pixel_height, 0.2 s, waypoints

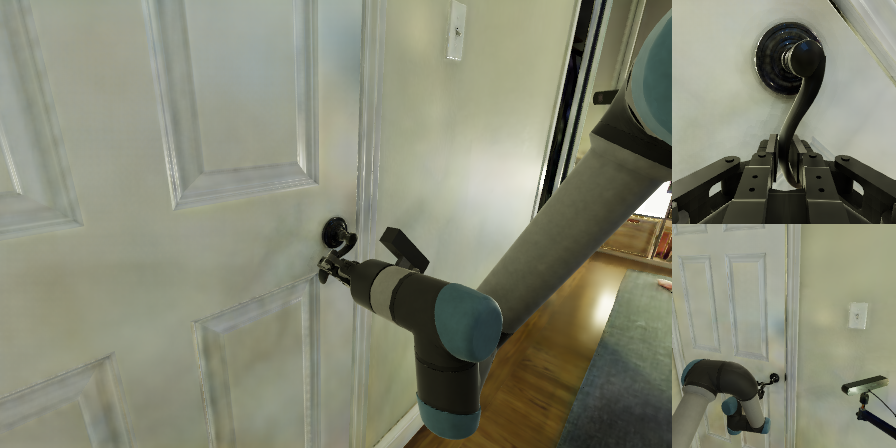R -10 263 544, -57 15 81, 63 71 31, 11. Camera 357, 0 32 95, 100 -1 0

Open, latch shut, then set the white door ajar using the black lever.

R334270095497503503490
